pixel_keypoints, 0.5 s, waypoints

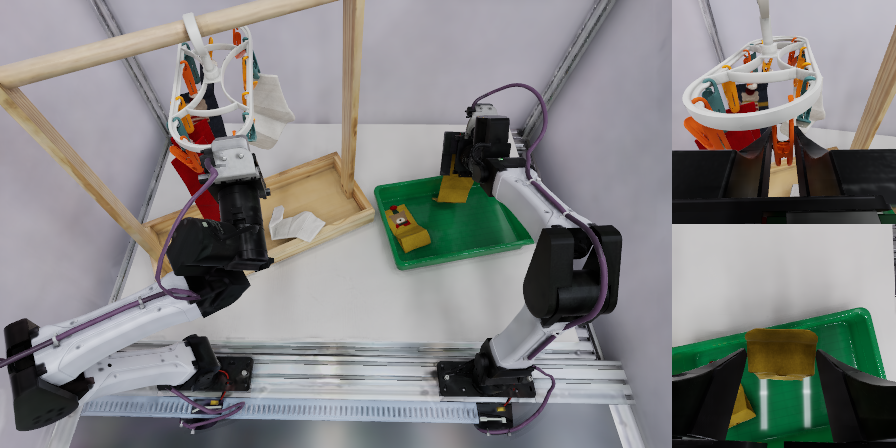R 312 -151 906, 5 -37 93, 100 2 -4, 76. L -160 -119 580, -19 -94 27, 98 -16 11, 19. Camera 864, -1 -52 -86

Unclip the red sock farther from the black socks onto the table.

R640420487606400485643401486 L433476499426370495406376493
